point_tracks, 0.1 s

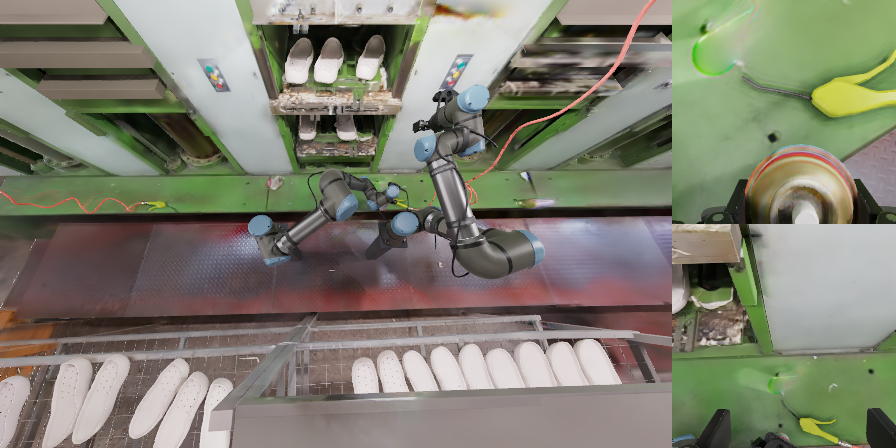R 407 -427 862, -1 -19 98, 100 1 1, 88. L 370 -176 1386, 15 2 99, 87 46 -15, 66. Camera 1396, 1 -33 -95
0: (439.0, 122.1, 0.744)
1: (413.0, 130.8, 0.862)
2: (436.3, 131.2, 0.863)
10: (388.1, 197.5, 1.268)
11: (391.5, 202.7, 1.380)
12: (380.8, 197.5, 1.392)

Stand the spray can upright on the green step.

10: (389.6, 194.8, 1.233)
11: (391.3, 199.5, 1.347)
12: (383.7, 195.8, 1.356)
